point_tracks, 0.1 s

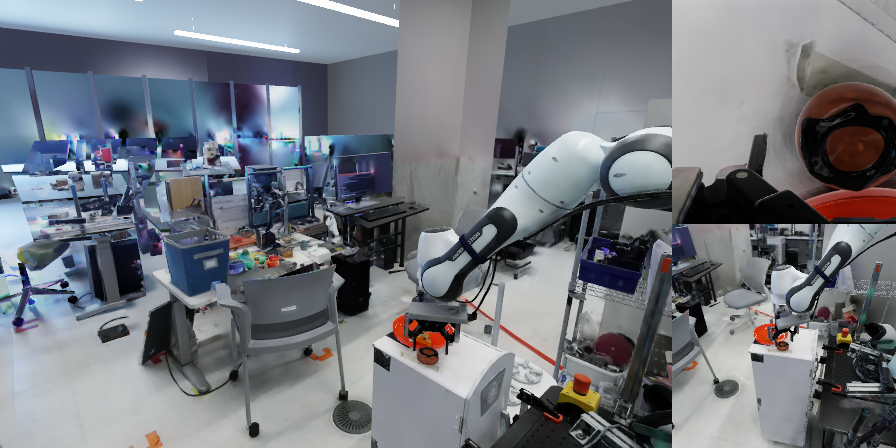R 256 343 993, 2 96 28, -98 -4 22, 79. Camera 626, 0 -96 -27
0: (432.4, 310.9, 0.960)
1: (449.2, 352.5, 0.983)
2: (411.5, 348.3, 1.004)

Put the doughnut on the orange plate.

0: (430.3, 315.7, 0.966)
1: (446.6, 357.7, 0.987)
2: (409.1, 352.9, 1.009)
